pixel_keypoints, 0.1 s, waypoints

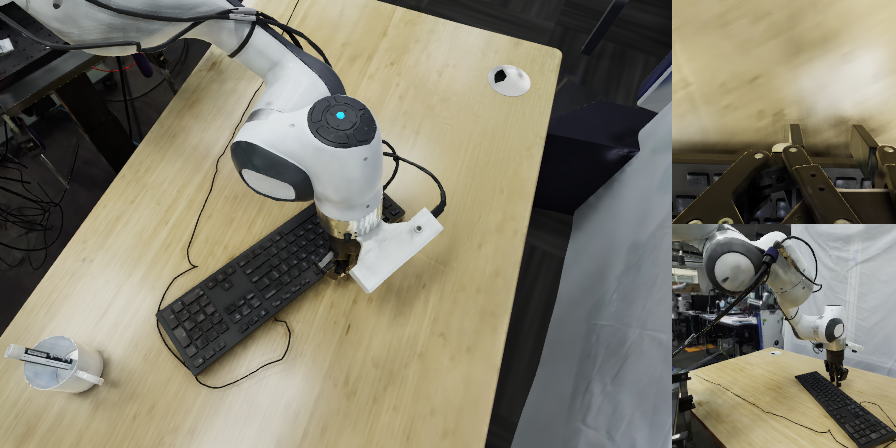R 32 69 728, 7 51 86, -76 59 -29, 40. Camera 705, 1 -45 -90

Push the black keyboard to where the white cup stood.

R525500508539536508512569509
